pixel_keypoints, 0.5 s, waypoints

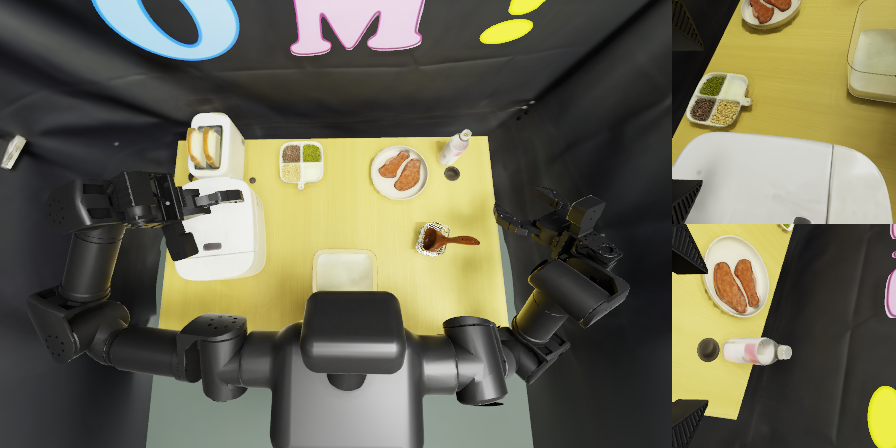R 462 -80 781, -33 -61 72, 91 -40 8, 108. L -272 -55 751, 37 -12 92, -89 23 39, 108. Camera 1029, -2 -19 -98

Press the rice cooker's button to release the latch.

L339523527343516507388527565
